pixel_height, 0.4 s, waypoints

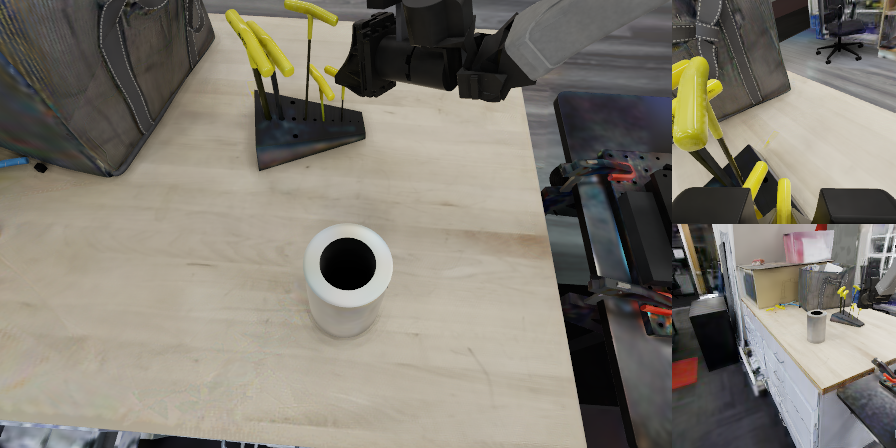R 15 463 497, -73 35 59, 67 21 71, 10. Camera 574, 1 89 46, 100 -1 0

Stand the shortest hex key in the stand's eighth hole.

R344081109498500499510
